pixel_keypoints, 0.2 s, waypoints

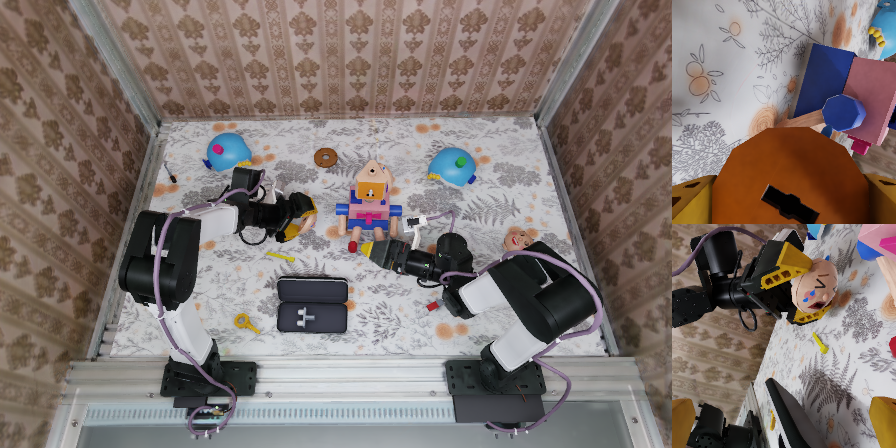R 78 59 923, -91 -25 33, 30 13 94, 91. L -74 -10 1026, 80 8 60, 51 -62 -60, 70. Camera 958, -3 -49 -87

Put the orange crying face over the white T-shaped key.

R588562500529537496540542503 L436487485488485479481506459
